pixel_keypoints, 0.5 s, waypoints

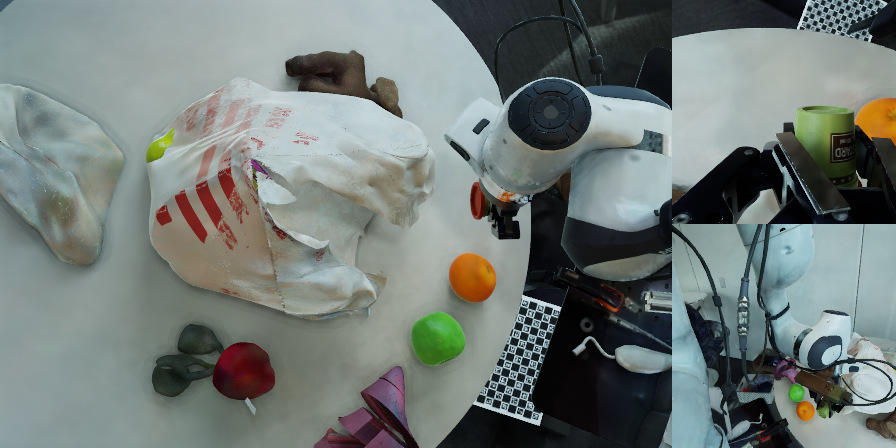R 223 -31 935, 9 20 98, 2 98 -20, 43. Camera 1045, 0 -18 -98

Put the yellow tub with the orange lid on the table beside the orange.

R675445579661464565660486574
